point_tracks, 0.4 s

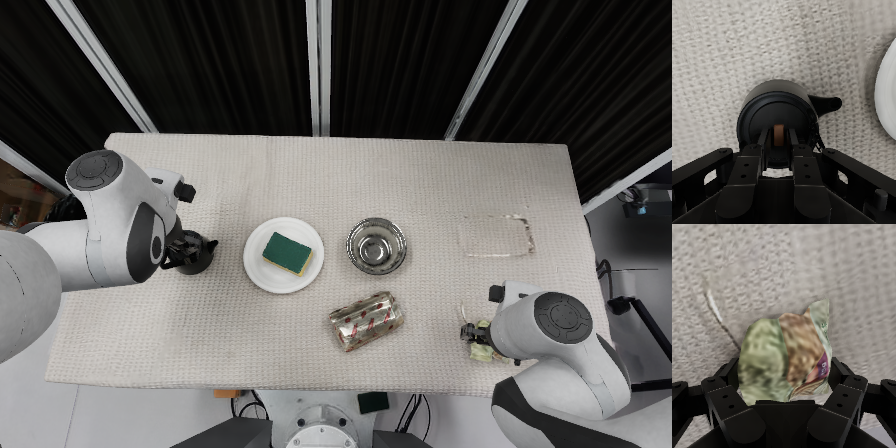R 322 247 805, 8 38 92, 97 19 -16, 75. L -320 47 801, -3 36 93, 97 23 -5, 17. Camera 849, 3 -36 -93
0: (509.8, 336.0, 0.695)
1: (467.3, 337.5, 0.813)
2: (514.4, 348.2, 0.798)
10: (158.4, 226.4, 0.689)
11: (189.6, 248.9, 0.800)
12: (172.8, 244.8, 0.802)

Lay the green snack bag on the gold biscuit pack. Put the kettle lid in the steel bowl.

0: (509.5, 335.6, 0.695)
1: (466.4, 337.0, 0.813)
2: (513.4, 347.8, 0.798)
10: (158.8, 224.5, 0.691)
11: (186.1, 246.6, 0.802)
12: (177.0, 244.4, 0.803)
